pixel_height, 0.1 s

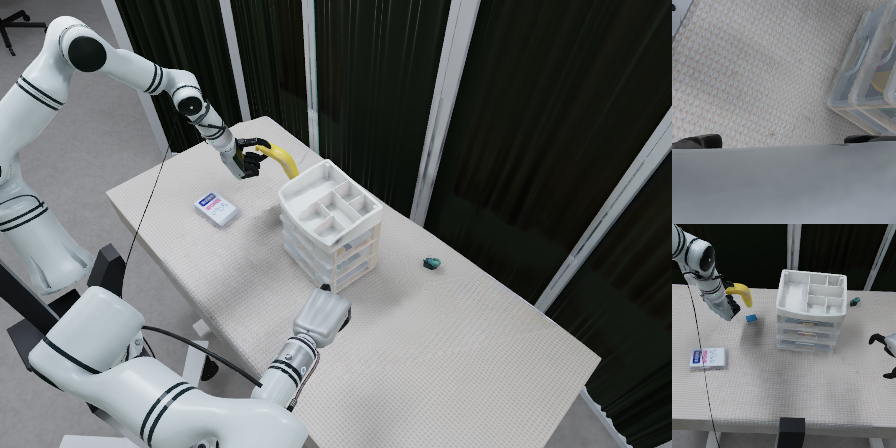R -31 802 424, -21 87 45, 39 -35 85, 89, tips -23 73 137, -33 148 143, -33 83 87, -45 85 69, -60 79 59. L -180 768 908, 85 19 49, -31 93 18, 31, tips -11 95 117, 6 122 147, 14 81 85, 30 85 76, 47 83 69. Camera 967, 0 76 64, 100 0 0

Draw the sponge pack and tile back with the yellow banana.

R305304162491486500490t500502499i500497500 L260158195507514493469t500500501i500500500
